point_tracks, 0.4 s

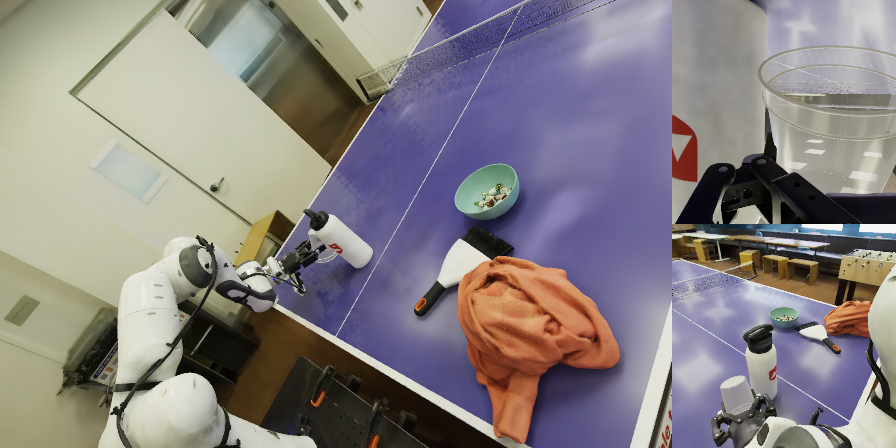R -51 67 1331, 84 -54 3, -26 -35 90, 77. Camera 718, -68 -58 -45
0: (294.6, 260.1, 1.327)
1: (325.3, 247.6, 1.287)
2: (319.3, 237.2, 1.374)

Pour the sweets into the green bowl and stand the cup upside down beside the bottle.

0: (305.5, 252.0, 1.357)
1: (335.2, 238.7, 1.341)
2: (331.1, 232.9, 1.391)
